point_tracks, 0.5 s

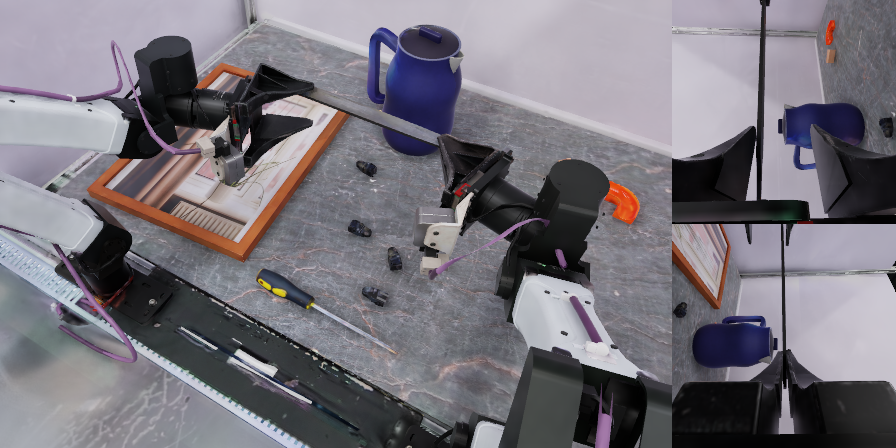R 138 -99 661, -72 -55 43, 2 -63 -77, 4. L -46 -168 743, 99 15 -8, -5 66 75, 57. Camera 716, 0 -62 -78
0: (525.0, 196.0, 0.610)
1: (441.6, 153.7, 0.671)
2: (445.0, 139.9, 0.652)
10: (223.8, 96.7, 0.752)
11: (304.2, 129.3, 0.772)
12: (304.2, 84.7, 0.715)

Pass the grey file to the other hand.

0: (525.3, 195.2, 0.609)
1: (442.1, 151.6, 0.668)
2: (445.0, 140.0, 0.652)
10: (229.3, 83.1, 0.745)
11: (311.5, 113.3, 0.763)
12: (309.4, 67.7, 0.703)
